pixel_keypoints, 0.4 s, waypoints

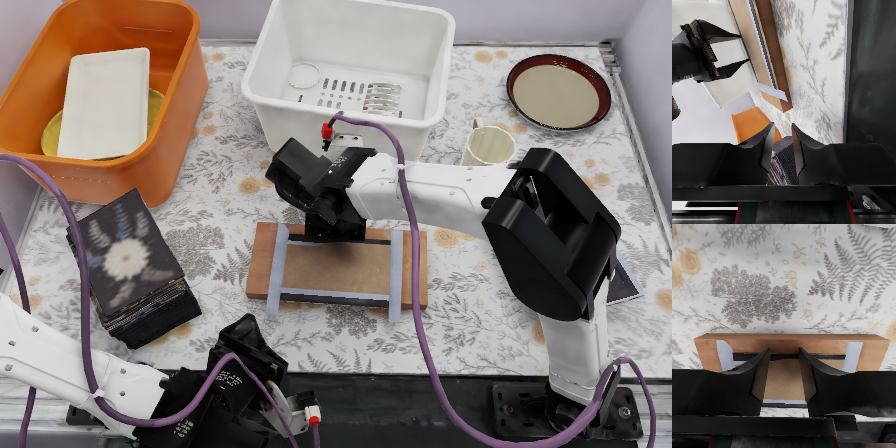R 0 6 830, 3 -2 100, 100 7 -3, 40. L -126 155 728, 37 -40 84, -24 83 50, 26. Camera 775, -1 -48 -88

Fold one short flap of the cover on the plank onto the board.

R501510468487510473521512471 L365740500412673498417642501
